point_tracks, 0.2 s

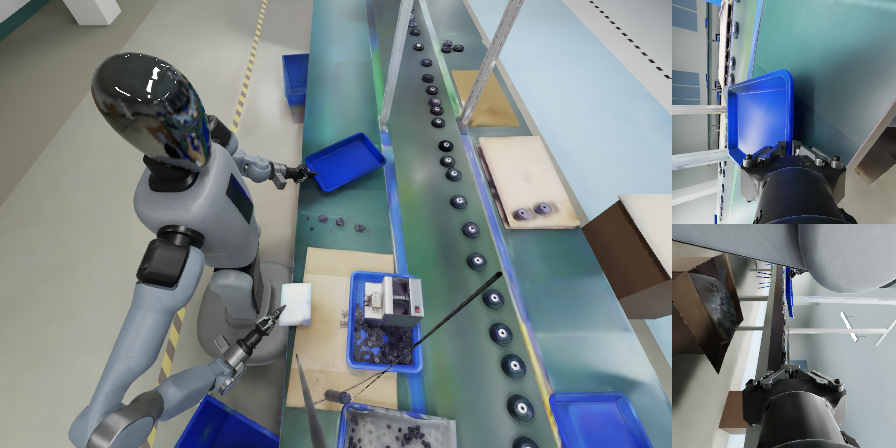R -189 302 1062, 66 -63 40, 0 -54 -84, 2. L -91 -230 1380, 76 -4 65, -47 66 59, 11. Camera 1066, 0 -54 -84
0: (258.8, 332.9, 1.013)
1: (284.6, 308.0, 1.071)
2: (283.7, 306.2, 1.053)
10: (295.4, 173.5, 1.302)
11: (315.5, 177.8, 1.389)
12: (318.3, 172.9, 1.371)

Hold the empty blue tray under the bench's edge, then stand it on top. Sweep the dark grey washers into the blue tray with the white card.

0: (257.3, 330.8, 0.993)
1: (283.6, 305.4, 1.050)
2: (282.7, 303.7, 1.033)
10: (294.9, 170.4, 1.284)
11: (315.7, 174.1, 1.368)
12: (317.6, 170.8, 1.356)
